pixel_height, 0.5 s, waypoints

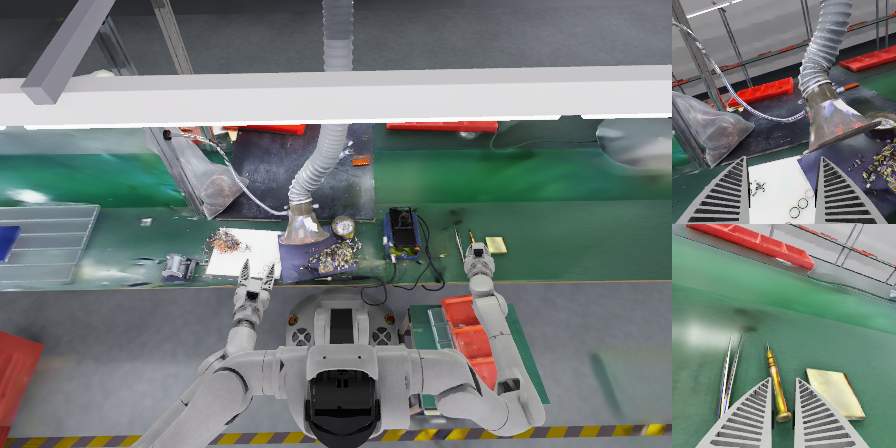R 536 1270 656, 29 54 79, 94 -32 -12, 22. L -271 1085 496, -1 37 93, 95 28 -10, 74. Camera 1306, -1 86 52, 100 2 0

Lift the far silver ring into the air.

R447250122505464525510 L238246127460492480459
